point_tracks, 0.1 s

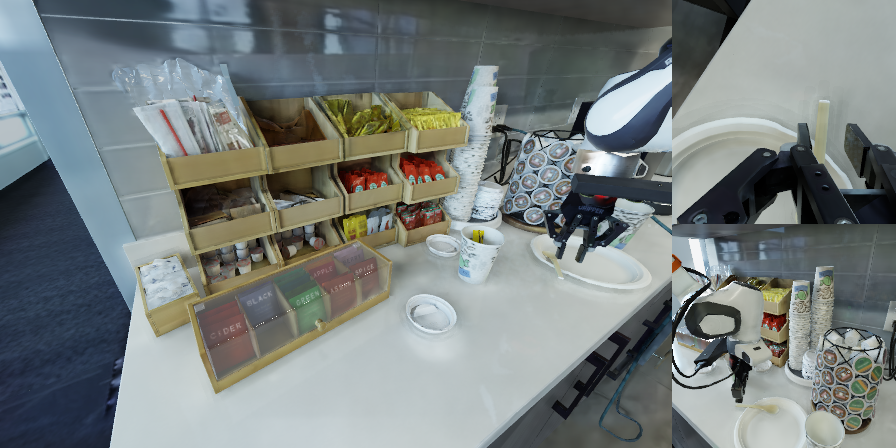R 505 66 581, -5 94 33, -90 -18 40, 32. Camera 418, -2 -88 -47
0: (589.6, 200.6, 0.542)
1: (585.1, 257.4, 0.571)
2: (555.1, 251.9, 0.592)

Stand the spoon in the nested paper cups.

0: (589.4, 201.9, 0.543)
1: (584.5, 258.6, 0.572)
2: (554.7, 253.0, 0.592)
